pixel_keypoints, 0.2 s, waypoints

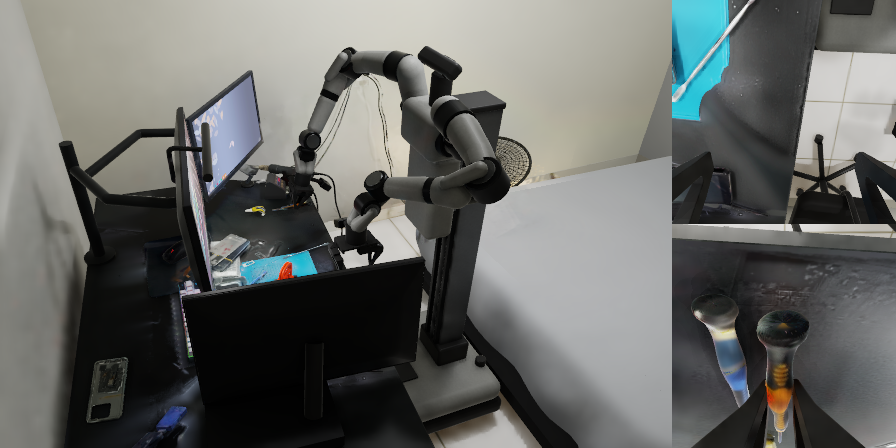R -142 -67 1950, -24 84 48, 34 54 -77, 15. L 52 116 1488, -1 83 55, 93 -20 31, 89. Camera 1070, 0 -83 -56

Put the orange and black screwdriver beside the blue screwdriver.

R468431503460472500462477506
